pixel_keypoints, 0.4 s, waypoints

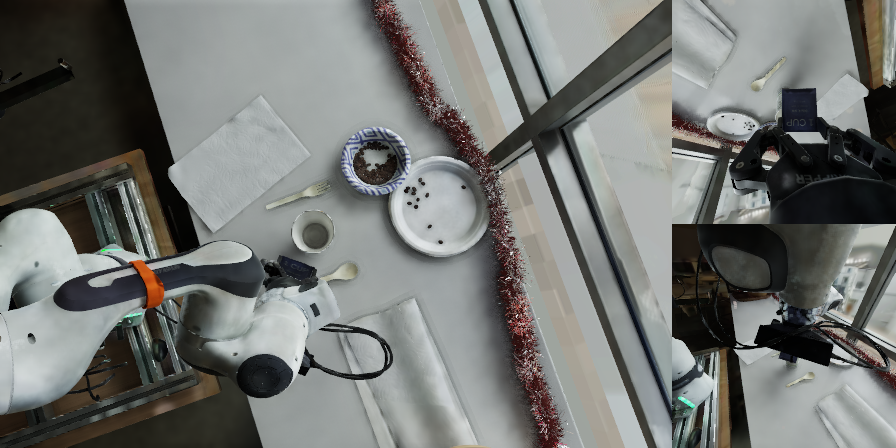R -74 81 1048, 6 -34 94, -93 -36 -7, 63. Camera 1255, 0 -10 -99

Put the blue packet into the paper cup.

R461584524491519498452509504
